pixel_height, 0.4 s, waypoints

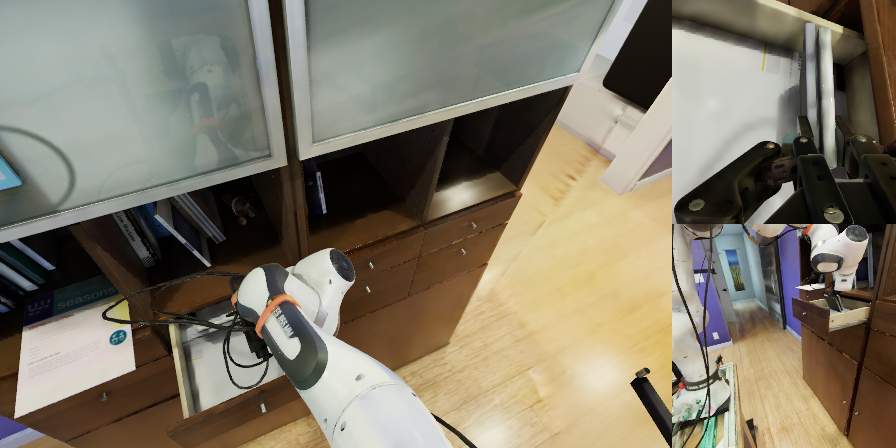R -232 781 408, -72 69 5, -37 -44 82, 19. Camera 1123, 0 74 67, 100 0 0

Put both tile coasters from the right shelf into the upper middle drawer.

R234320340499500500481
